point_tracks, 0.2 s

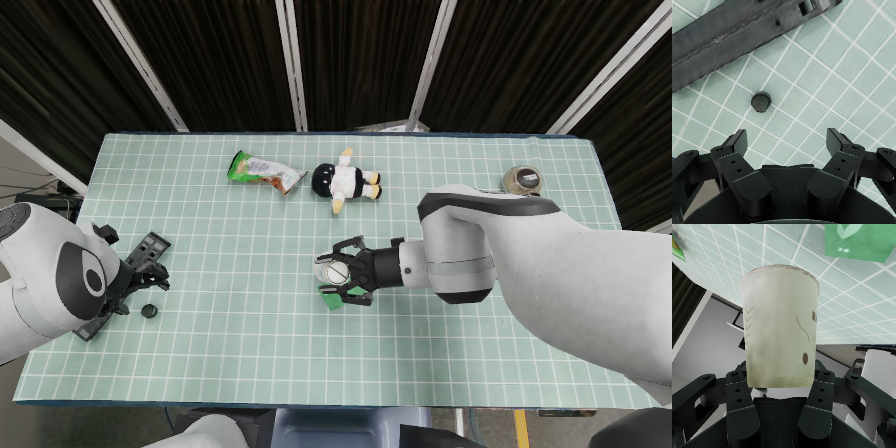R -21 100 723, -94 14 30, 16 99 6, 47. L -393 152 746, 9 47 88, 83 -52 20, 80. Camera 852, 0 -39 -92
0: (384.5, 268.1, 0.687)
1: (322.6, 257.8, 0.721)
2: (328.1, 290.7, 0.725)
10: (107.9, 277.9, 0.640)
11: (167.5, 284.2, 0.756)
12: (122.2, 311.5, 0.736)

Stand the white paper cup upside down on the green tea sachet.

0: (384.9, 269.8, 0.687)
1: (325.0, 260.4, 0.733)
2: (329.6, 293.7, 0.727)
10: (108.9, 294.3, 0.667)
11: (163.6, 295.5, 0.787)
12: (118.9, 320.7, 0.765)
